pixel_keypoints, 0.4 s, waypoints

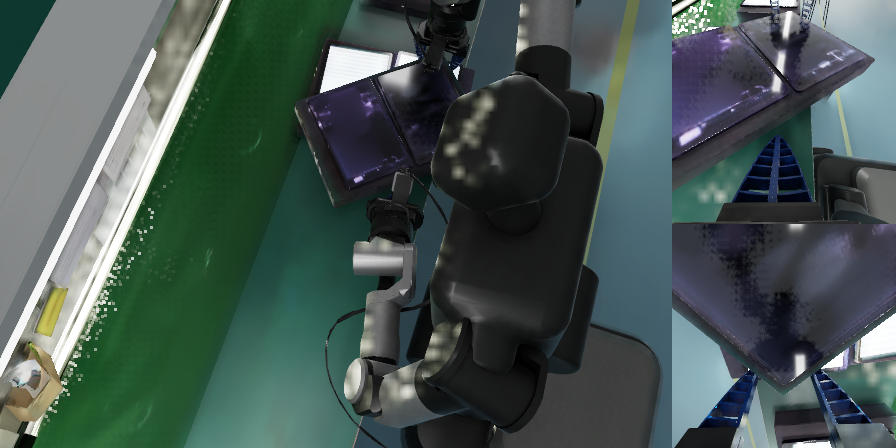R 245 -392 1777, -3 43 90, -93 -33 13, 66. L 142 -64 1651, 17 -49 86, 98 18 -9, 0. Camera 1561, 0 -38 -93

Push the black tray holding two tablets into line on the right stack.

R607212500615268500584254499 L565492504575454503563451503
